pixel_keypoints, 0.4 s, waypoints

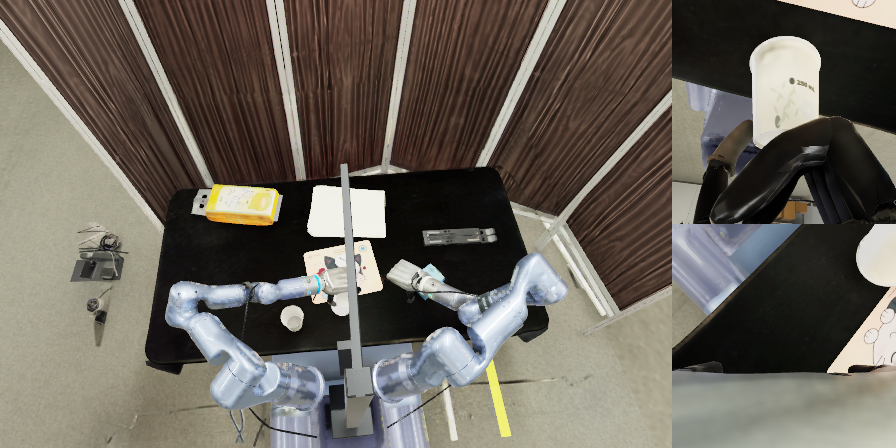R 197 216 1287, -20 70 68, -77 -55 34, 90, tips -22 74 136, -33 149 141, -31 78 86, -48 80 77, -59 83 58. L 24 246 1286, 17 80 57, 92 -34 21, 54, tips 9 91 122, 28 139 142, 27 83 82, 38 88 64, 54 84 56. Camera 1374, -2 -50 -87

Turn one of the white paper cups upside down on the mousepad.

R573565500573614501548585499t500500500i500500500 L501573514519611503501622506t500500500i500500500
